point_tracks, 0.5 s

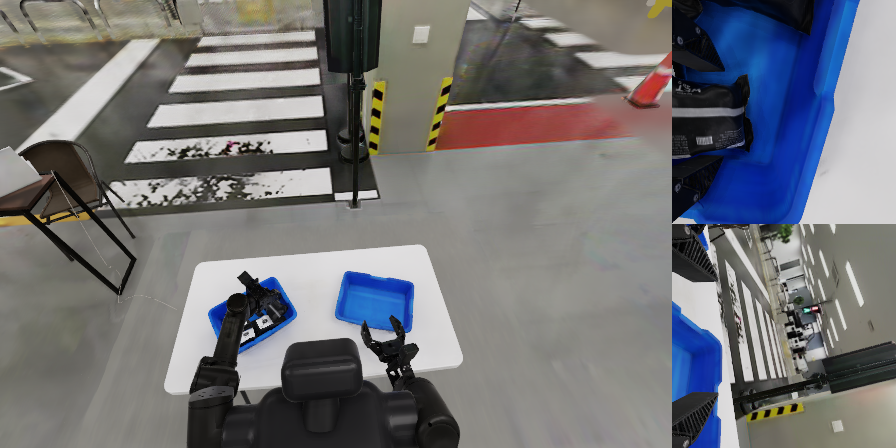R 145 332 1097, -29 -71 65, 93 -6 35, 104. L -294 367 1346, 0 47 88, 69 -64 34, 84. Camera 1268, -2 -66 -75
0: (388.7, 346.8, 1.020)
1: (360.2, 317.7, 1.076)
2: (390.4, 312.1, 1.119)
10: (264.7, 299.4, 1.239)
11: (279.0, 297.5, 1.363)
12: (261.3, 314.6, 1.328)

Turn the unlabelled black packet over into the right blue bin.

10: (264.8, 299.0, 1.238)
11: (274.4, 301.8, 1.353)
12: (266.0, 309.8, 1.336)
